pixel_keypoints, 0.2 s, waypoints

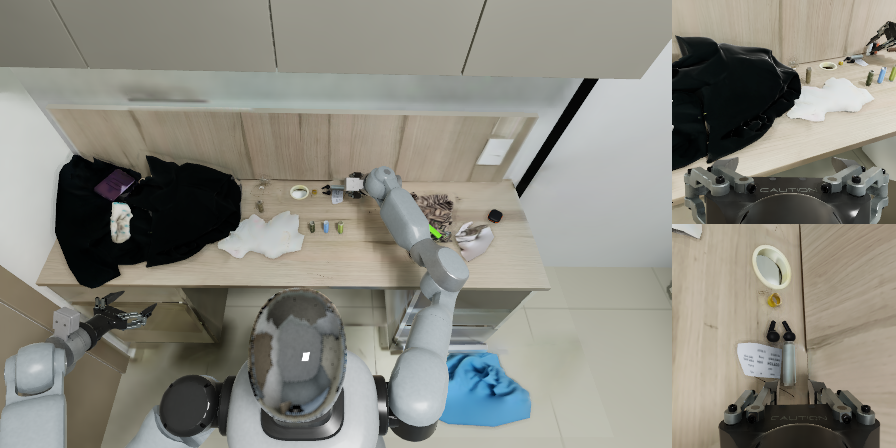R 39 -142 1476, -34 -7 94, 4 -100 -6, 33. L -524 197 1055, 26 -31 92, 94 30 -17, 101. Camera 1195, 2 -56 -83

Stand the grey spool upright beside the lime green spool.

R522443500509456500510431500
